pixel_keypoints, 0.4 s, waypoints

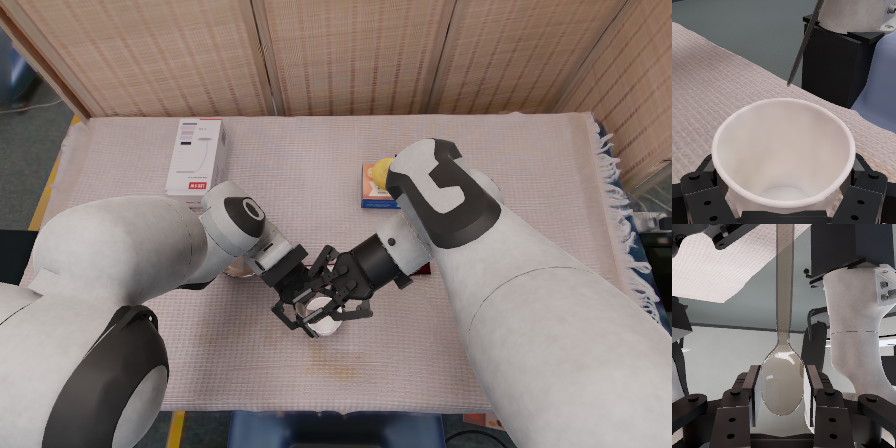R -42 131 649, -81 56 14, 48 79 -37, 26. L -19 190 805, 63 77 10, -72 64 -27, 63. Camera 873, -2 -41 -91

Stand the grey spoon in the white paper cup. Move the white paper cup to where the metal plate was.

R535562511471614503478631518 L452576499475666499505623500
